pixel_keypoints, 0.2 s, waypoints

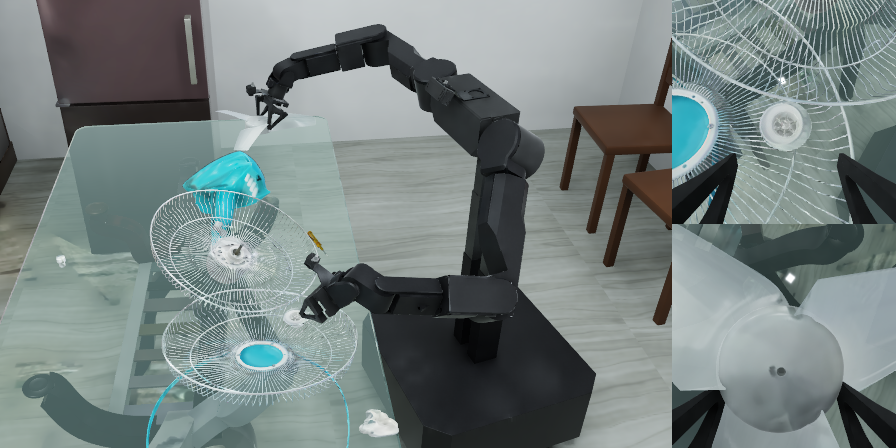R -234 -340 2382, -40 86 33, -46 -50 74, 86. L -53 188 1691, -60 37 71, 53 -47 70, 78. Camera 1201, 0 -83 -56

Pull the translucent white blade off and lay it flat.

R442312508433366515425355503 L507601499491606502464641501
